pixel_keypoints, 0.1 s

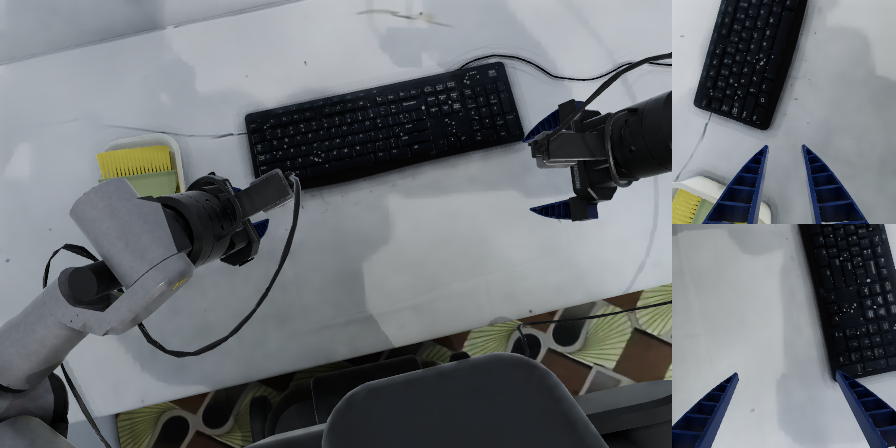R 293 -74 839, -44 15 89, -6 -99 13, 98. L -118 -17 830, 30 -14 94, 50 87 -3, 33. Camera 924, 0 -16 -99

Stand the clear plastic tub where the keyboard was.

R796399457738501465716377468 L332516492383532497368477496
